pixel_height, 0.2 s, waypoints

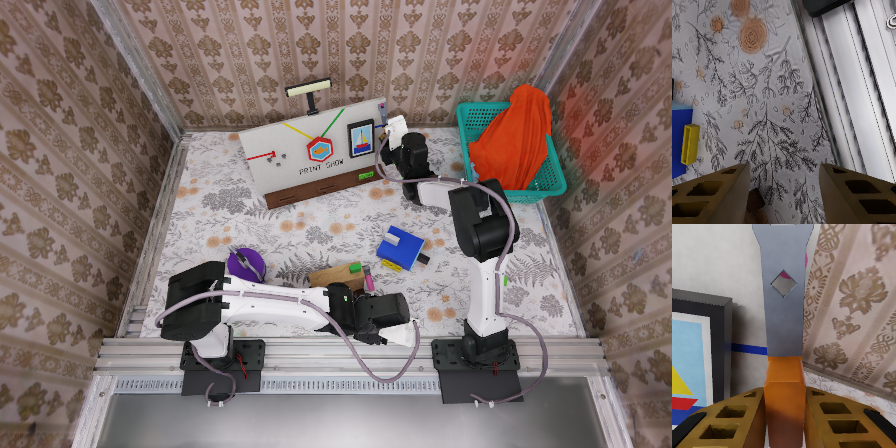R 132 796 740, -25 23 94, 94 -19 29, 18. L 94 857 229, 44 87 21, -26 35 -90, 38. Camera 949, -2 87 49, 100 3 0

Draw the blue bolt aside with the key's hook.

R388132157502500501486 L386320092500500500501
